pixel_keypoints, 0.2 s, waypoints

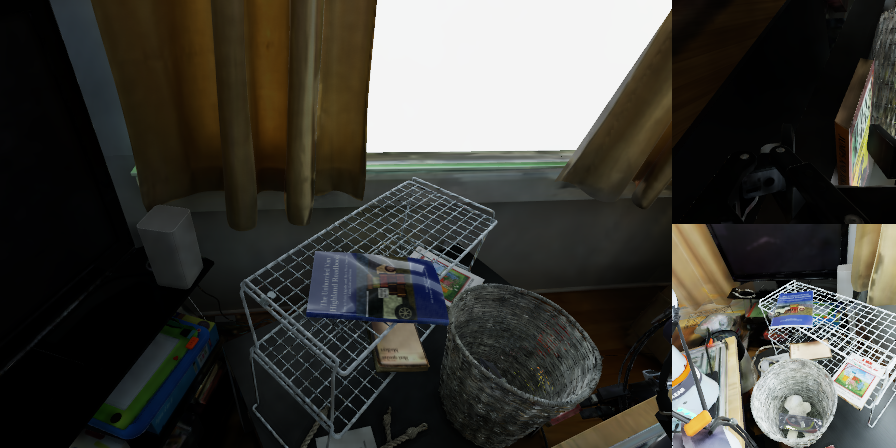R 606 453 884, -91 32 28, -42 -73 -54, 59. Camera 871, 5 -79 -61

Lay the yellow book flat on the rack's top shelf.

R801760499746784502744761498
